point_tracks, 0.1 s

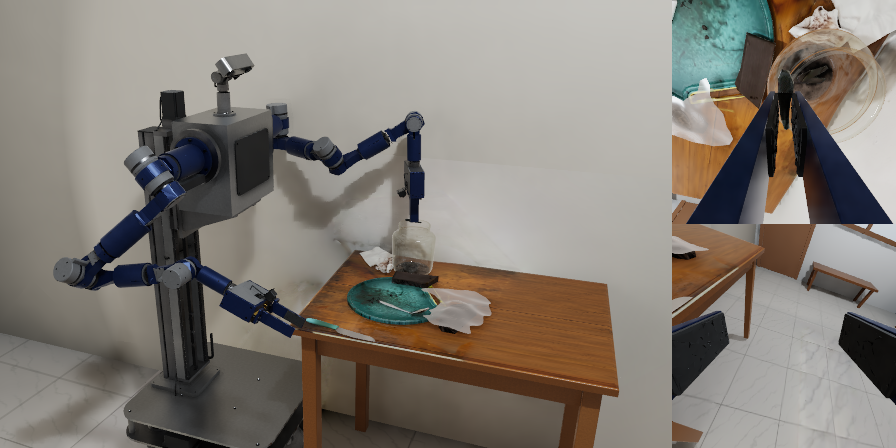R -103 249 1512, 87 46 -16, -21 7 -97, 86. L 253 -21 1998, 4 94 33, -1 -33 94, 9. Camera 875, 0 -94 -34
0: (252.2, 302.1, 1.530)
1: (299.8, 321.0, 1.563)
2: (287.6, 331.2, 1.460)
10: (414.1, 181.8, 1.958)
11: (413.5, 216.1, 2.012)
12: (414.7, 219.0, 1.984)

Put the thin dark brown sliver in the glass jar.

0: (252.2, 302.2, 1.530)
1: (299.7, 321.0, 1.563)
2: (287.6, 331.2, 1.460)
10: (420.9, 178.4, 1.997)
11: (419.1, 212.6, 2.047)
12: (419.8, 214.5, 2.028)
